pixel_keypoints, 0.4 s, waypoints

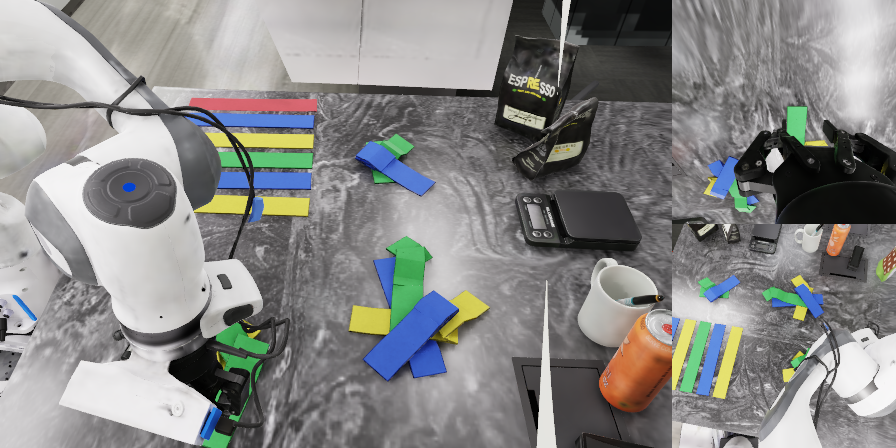R -165 219 672, -3 71 70, -96 -22 19, 66. Camera 711, 1 -72 -70

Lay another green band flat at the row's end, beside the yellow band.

R361743587408830575345800576
